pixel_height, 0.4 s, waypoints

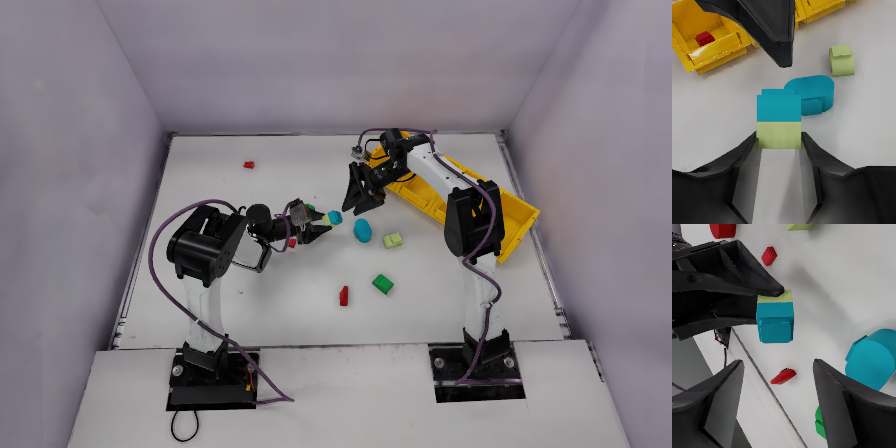R 50 813 540, -79 59 -15, 53 79 31, 54. L -17 853 519, 94 4 33, 32 16 -93, 31. Camera 931, 1 86 51, 100 -1 0

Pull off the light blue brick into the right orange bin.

R336215091500500502499 L326222078500500500469
